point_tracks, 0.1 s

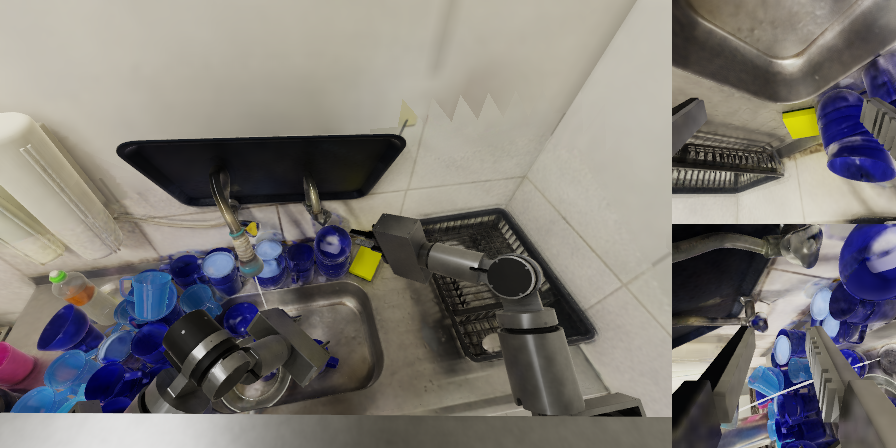R 48 29 626, -74 -17 65, 40 66 63, 26. L -54 241 653, 30 15 94, -76 -55 33, 78. Base. Camera 923, 0 -66 -75
0: (408.6, 250.7, 0.548)
1: (354.6, 230.8, 0.612)
2: (362.1, 244.2, 0.641)
10: (287.4, 344.1, 0.540)
11: (296.2, 317.0, 0.669)
12: (328.2, 346.3, 0.637)
base: (0.000, 0.000, 0.000)

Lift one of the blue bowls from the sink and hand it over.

0: (412.5, 247.0, 0.535)
1: (357.8, 229.1, 0.604)
2: (364.4, 244.5, 0.628)
10: (287.6, 343.9, 0.540)
11: (296.3, 316.9, 0.669)
12: (328.3, 346.3, 0.637)
